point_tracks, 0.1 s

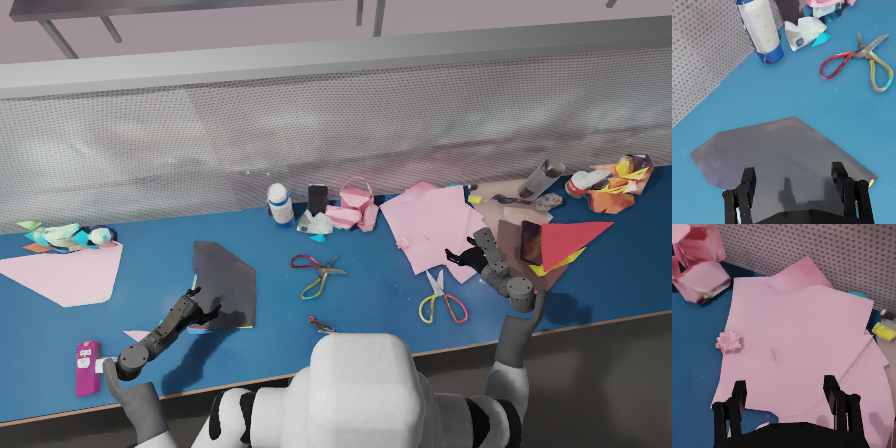R 381 68 1141, -33 -44 83, 88 -46 10, 72. L -371 218 1066, 42 -42 81, 77 63 -7, 72. Camera 1256, 1 -40 -92
0: (484.7, 266.9, 1.041)
1: (446.2, 253.0, 1.136)
2: (471.4, 239.0, 1.146)
10: (175.9, 325.8, 0.969)
11: (219.7, 309.6, 1.062)
12: (195.8, 289.0, 1.069)

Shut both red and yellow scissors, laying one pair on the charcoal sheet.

0: (485.4, 267.3, 1.046)
1: (446.4, 255.3, 1.142)
2: (470.4, 239.5, 1.151)
10: (179.1, 323.8, 0.977)
11: (222.8, 310.3, 1.070)
12: (201.0, 287.7, 1.076)
